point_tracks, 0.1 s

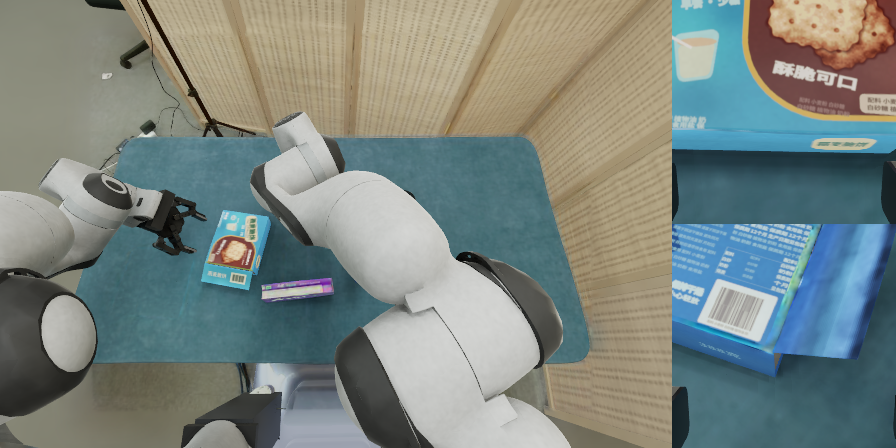R 22 22 804, 36 71 61, -77 59 -23, 85. L -377 29 829, 52 39 76, -15 92 -37, 85. Camera 859, 0 -37 -93
0: (327.2, 198.2, 0.731)
1: (359.2, 220.8, 0.816)
2: (328.9, 244.4, 0.792)
10: (155.6, 216.9, 0.737)
11: (192.1, 252.8, 0.809)
12: (204.2, 217.2, 0.848)

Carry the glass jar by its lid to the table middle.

0: (327.7, 197.7, 0.735)
1: (359.8, 220.3, 0.820)
2: (329.7, 243.9, 0.796)
10: (155.7, 216.5, 0.738)
11: (192.2, 252.5, 0.810)
12: (204.2, 216.8, 0.849)
